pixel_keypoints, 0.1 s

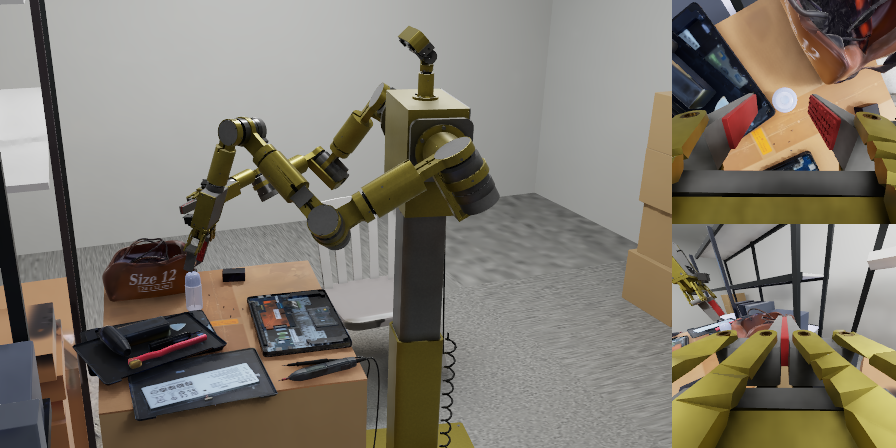R -429 -43 2143, -50 35 -79, -86 -10 50, 0. L -348 92 1851, -31 87 39, 22 -33 92, 57. Base. Head 0 43. Camera 852, 0 -94 -34

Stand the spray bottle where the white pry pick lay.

R377457500353478500348477500 L370496501365549503351569499 B500500500 E500499
